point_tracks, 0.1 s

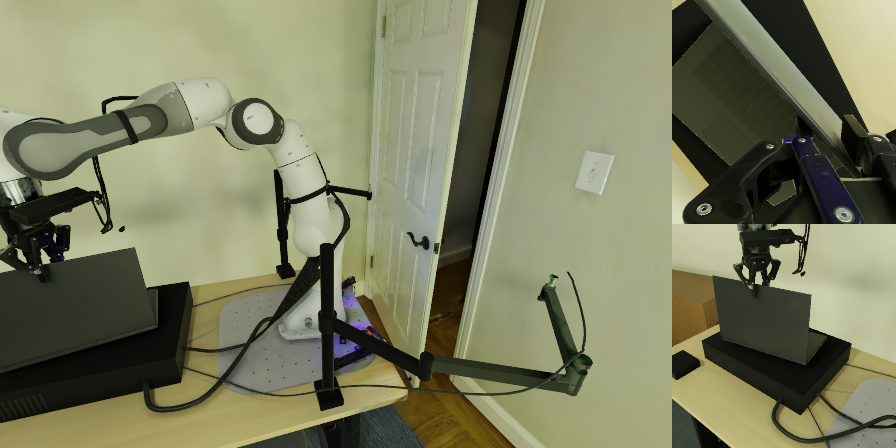R -623 107 724, 5 91 42, -22 42 -88, 26. Camera 740, 0 -90 -43
0: (27.5, 223.2, 0.674)
1: (61.7, 267.2, 0.745)
2: (41.1, 278.8, 0.704)

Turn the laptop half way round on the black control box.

0: (28.4, 229.0, 0.674)
1: (61.9, 274.5, 0.735)
2: (52.2, 279.9, 0.719)
